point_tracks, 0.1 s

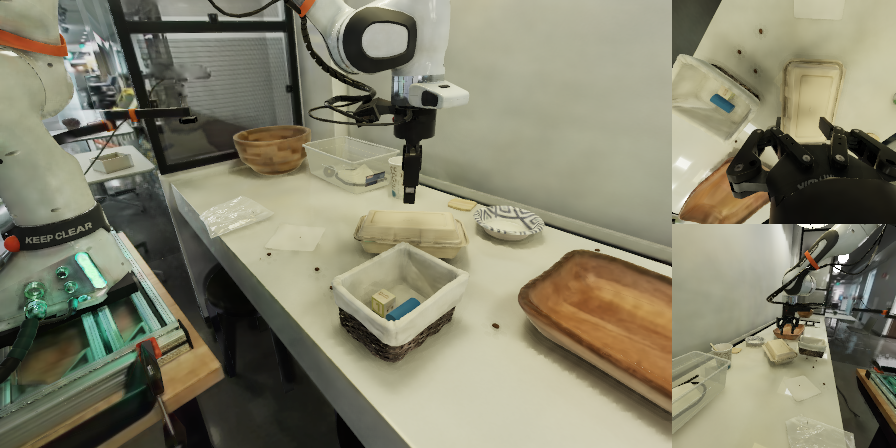R 147 -61 659, 4 89 46, 20 -45 87, 70. Camera 405, -5 -89 -46
0: (413.7, 132.9, 0.604)
1: (409.2, 202.5, 0.620)
2: (409.6, 185.7, 0.698)

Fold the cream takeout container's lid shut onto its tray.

0: (411.5, 97.3, 0.573)
1: (407.4, 171.5, 0.588)
2: (408.4, 157.6, 0.667)
